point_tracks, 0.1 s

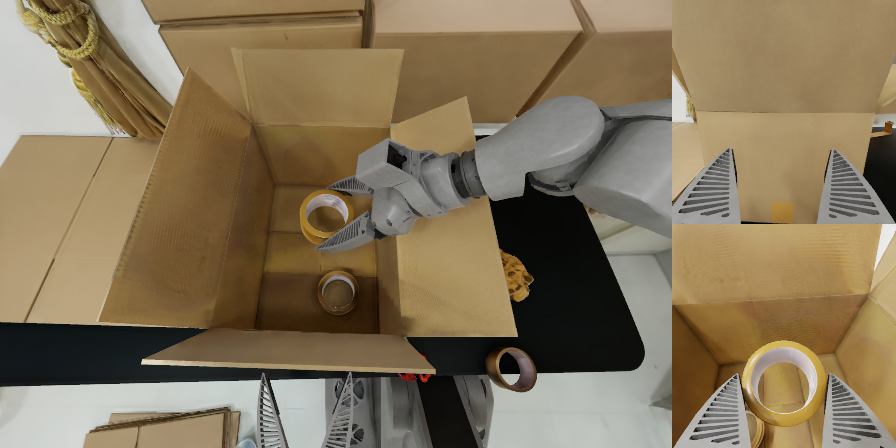R -13 -11 507, -70 19 69, 14 -91 40, 109. L -45 243 435, -1 -84 53, 100 -1 0, 120. Camera 698, 0 -40 -91
0: (382.5, 201.5, 0.424)
1: (323.2, 251.5, 0.481)
2: (334.2, 187.5, 0.532)
10: (302.9, 482.3, 0.371)
11: (351.9, 378.9, 0.435)
12: (262.4, 379.8, 0.435)

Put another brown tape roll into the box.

0: (366.3, 207.2, 0.449)
1: (313.9, 252.7, 0.510)
2: (324.6, 194.8, 0.558)
10: (303.0, 482.2, 0.371)
11: (351.9, 379.0, 0.436)
12: (262.6, 379.7, 0.436)
